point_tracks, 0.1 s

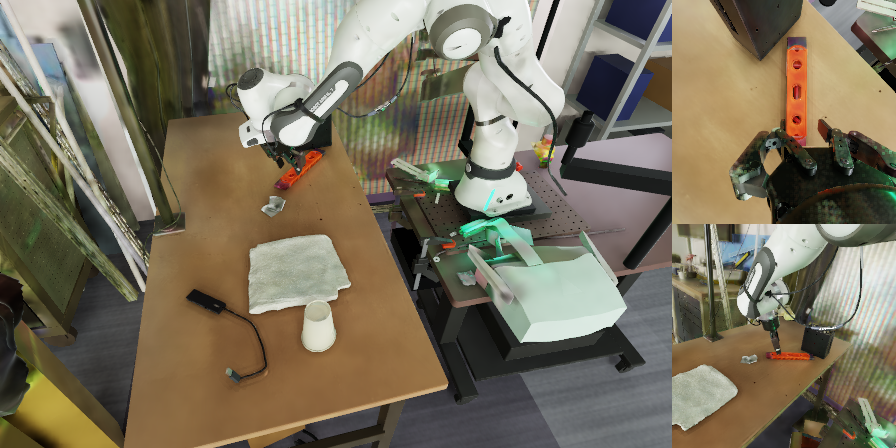R -138 -168 1221, 17 48 86, 87 34 -36, 60. Camera 764, 0 -73 -69
0: (278.6, 142.2, 1.117)
1: (279.2, 164.4, 1.235)
2: (301.3, 172.2, 1.207)

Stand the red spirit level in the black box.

0: (279.1, 146.8, 1.137)
1: (279.8, 168.1, 1.255)
2: (301.5, 175.8, 1.226)
